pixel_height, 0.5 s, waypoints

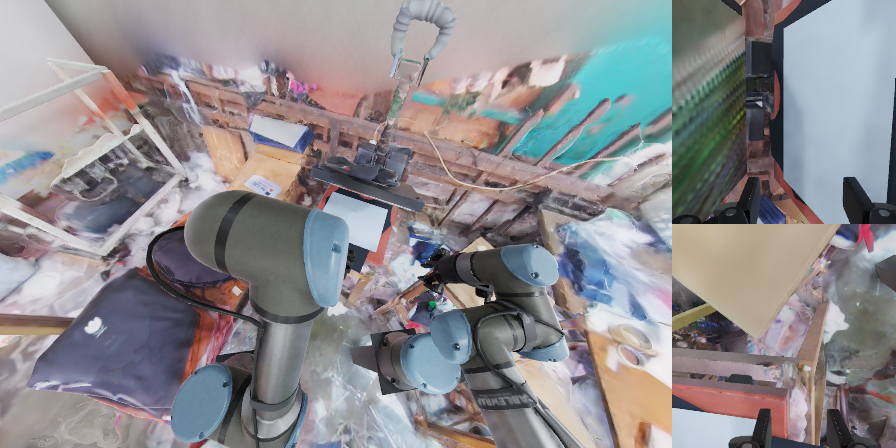R 331 587 216, -13 95 27, -37 20 -91, 39. L 57 638 396, 33 40 85, -14 92 -37, 58. Camera 747, 6 83 56, 100 -7 0

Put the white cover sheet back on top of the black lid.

R423272159500500500501 L336241075507499498499
